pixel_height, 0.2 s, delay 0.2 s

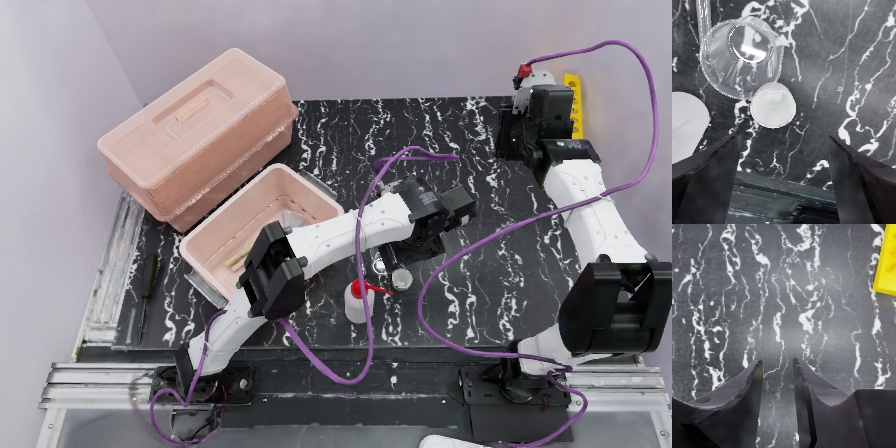R 318 715 602, 0 58 81, 100 1 0, 23. L 117 834 402, -8 94 33, 94 -4 34, 66. Camera 941, -3 86 50, 100 3 0

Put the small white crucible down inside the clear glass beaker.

R505142227500500500499 L403265095497499506501
